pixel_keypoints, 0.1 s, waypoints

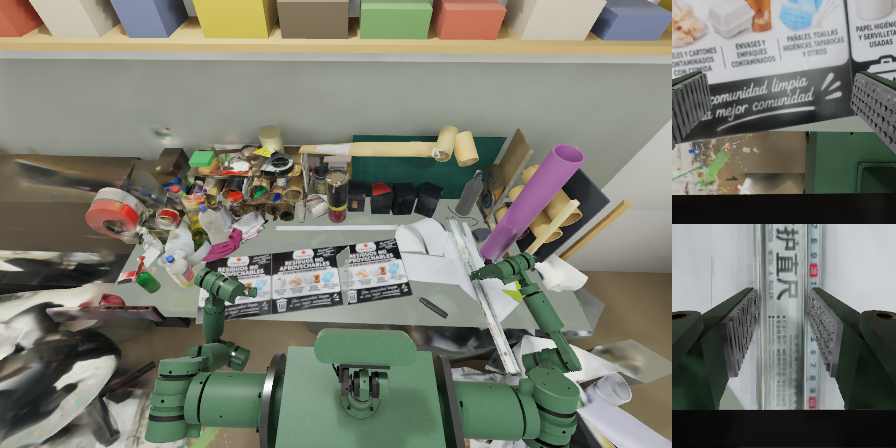R 614 233 1282, -2 33 94, 100 -6 4, 33. L -366 281 1157, 3 37 93, 100 -1 -3, 85. Camera 1190, -1 -62 -79

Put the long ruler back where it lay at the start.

R653574506634582506643581505
